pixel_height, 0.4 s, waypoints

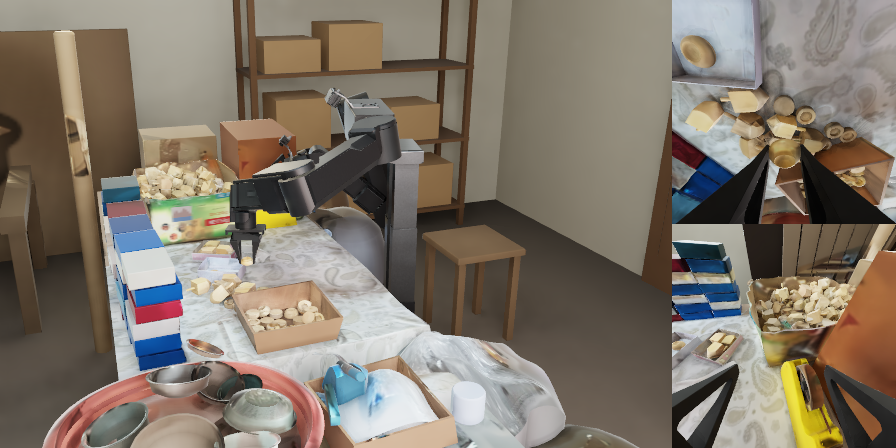R -217 620 2172, -93 37 -9, -10 -3 99, 99. L -239 718 1691, 1 99 -10, 100 -1 -1, 33. Base. Camera 816, 0 34 94, 100 0 0

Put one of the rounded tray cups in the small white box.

R271175196500500500500 L222243099499513501494 B500500500
